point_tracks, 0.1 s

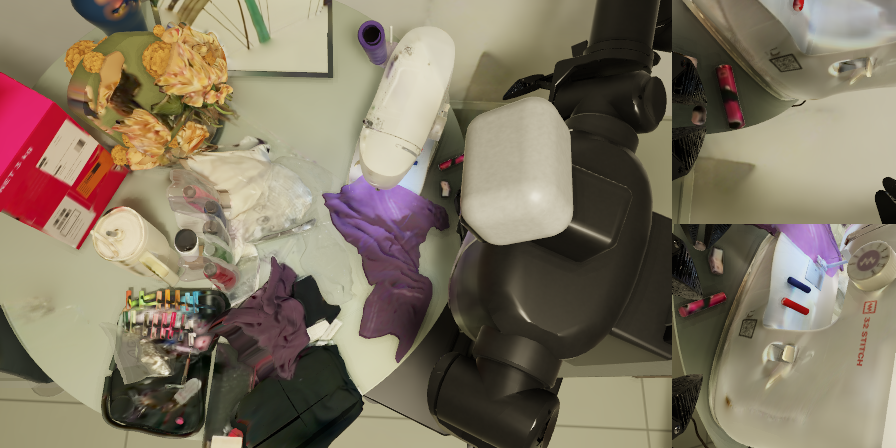R 384 -254 1202, -77 18 61, 0 -96 29, 59. L 317 -86 1287, -2 -79 62, 100 -3 -1, 15. Camera 1258, 0 -28 -96
0: (562.2, 92.9, 1.129)
1: (508.8, 126.5, 1.191)
2: (505.7, 95.0, 1.214)
10: (477.0, 227.6, 1.213)
11: (475.4, 187.9, 1.287)
12: (460.7, 188.4, 1.288)

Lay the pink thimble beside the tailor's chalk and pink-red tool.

0: (562.3, 93.0, 1.129)
1: (508.9, 126.7, 1.191)
2: (505.8, 94.9, 1.214)
10: (477.8, 225.5, 1.217)
11: (472.5, 187.5, 1.294)
12: (464.2, 187.7, 1.294)
